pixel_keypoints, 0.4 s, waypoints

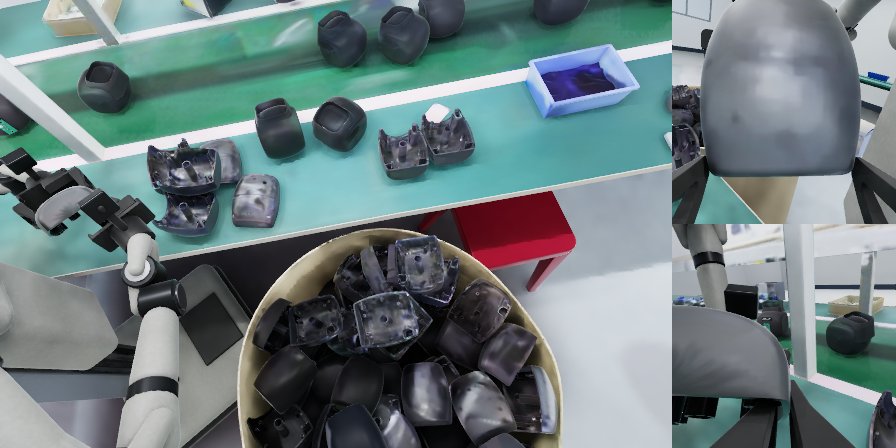R -447 -50 684, -74 -63 25, 67 -66 32, 7. L -532 -25 730, 77 48 -42, -64 64 -43, 90. Camera 752, -10 -39 -92

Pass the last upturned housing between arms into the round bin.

R305525494263471501272461498 L180411484181477492237425500
